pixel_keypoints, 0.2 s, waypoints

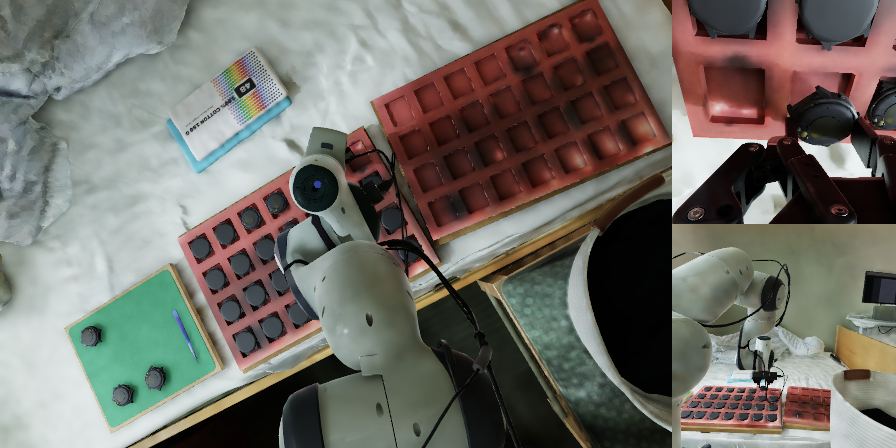R -23 -117 1106, 2 -18 98, -83 55 12, 45. Camera 1137, -20 -9 -98

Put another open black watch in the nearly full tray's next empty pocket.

R489426515496414515486423511
